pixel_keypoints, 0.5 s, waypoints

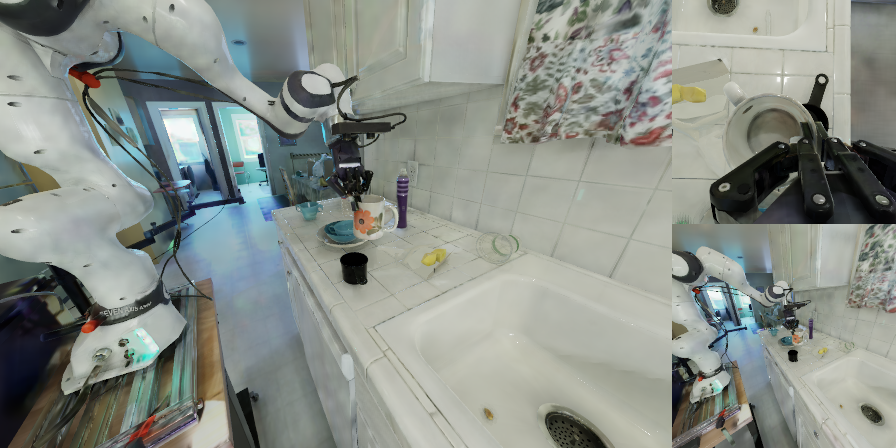R 54 -46 544, 23 97 2, -88 21 -42, 9. Camera 585, -7 -92 -38

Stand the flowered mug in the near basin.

R537417371554493371547495374
